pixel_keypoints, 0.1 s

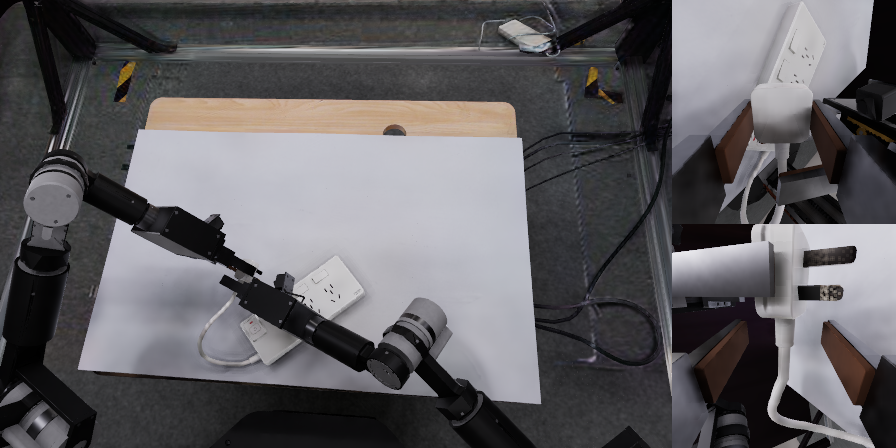R -158 104 776, -77 -27 58, 43 45 78, 47. L -154 71 781, 68 48 55, 62 2 -78, 34. Camera 857, -7 -35 -93

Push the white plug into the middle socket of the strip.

R471649476402593474429616481 L343514500409566517404564483
